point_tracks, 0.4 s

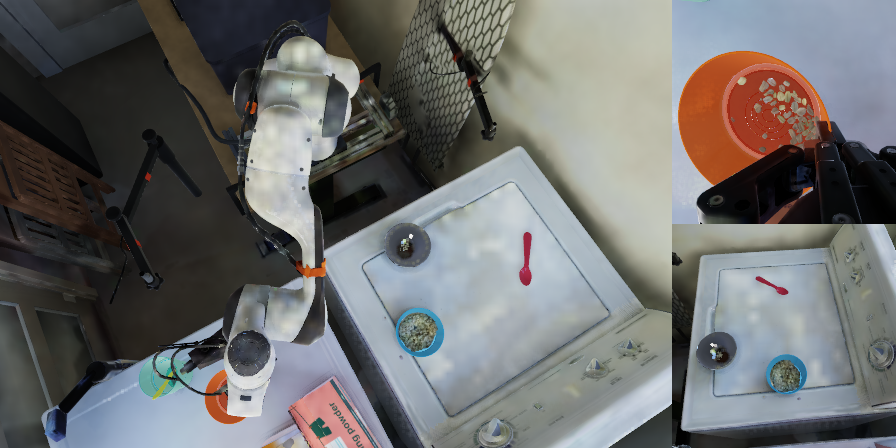R -196 354 1001, -17 44 88, 74 -54 41, 3. Camera 1158, 0 -30 -95
0: (250.6, 371.1, 0.894)
1: (246.5, 381.8, 0.996)
2: (254.8, 374.8, 1.005)

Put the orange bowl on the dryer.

0: (233.9, 397.4, 0.921)
1: (231.9, 405.0, 1.023)
2: (238.9, 398.7, 1.031)
